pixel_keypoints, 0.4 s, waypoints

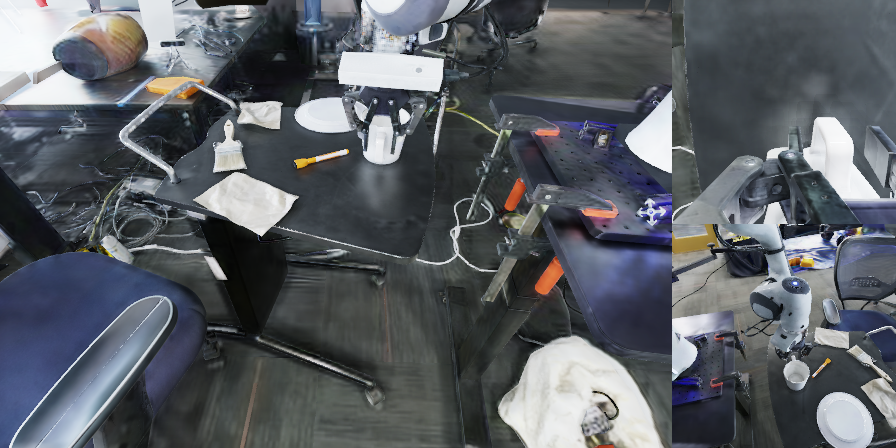R 80 -144 599, 1 72 70, -98 -14 15, 46. Camera 377, -1 -72 -70

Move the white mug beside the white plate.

R551285498561387499529382498
